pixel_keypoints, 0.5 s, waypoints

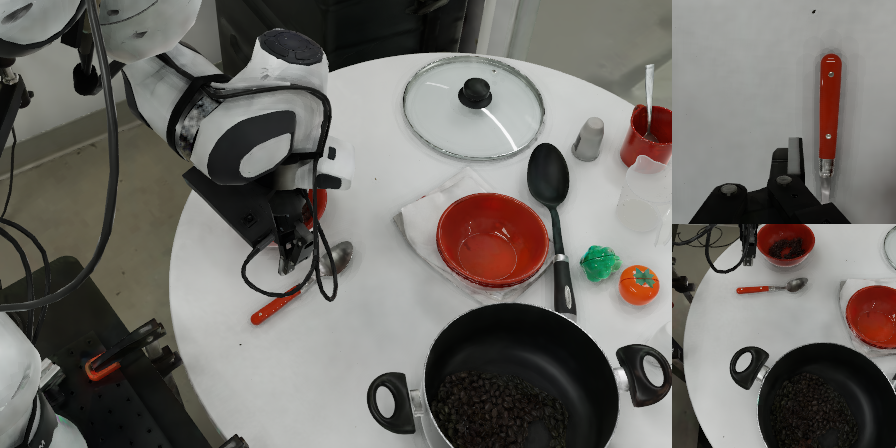R -86 40 1128, -12 67 73, -66 -60 45, 57. Camera 1072, 0 -59 -81

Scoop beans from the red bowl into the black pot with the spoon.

R442451496454573496416517497
